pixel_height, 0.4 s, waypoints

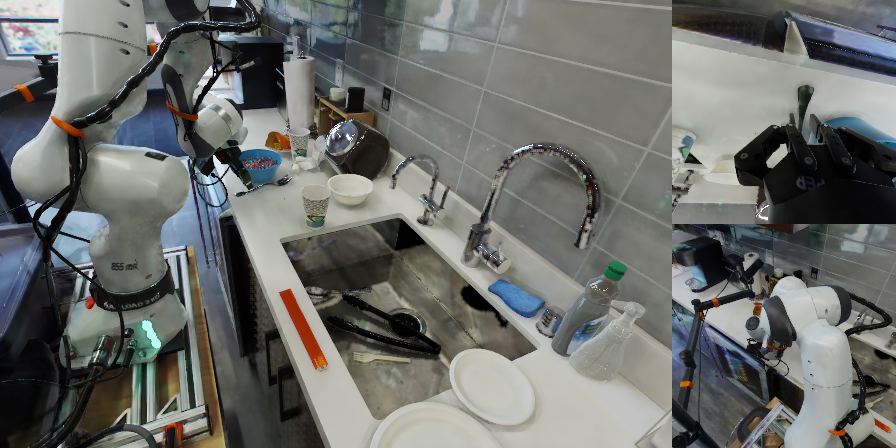R -260 596 1081, 33 92 23, -57 0 82, 30. Camera 803, 3 56 82, 100 -6 0

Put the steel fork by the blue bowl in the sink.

R249191177500500500499
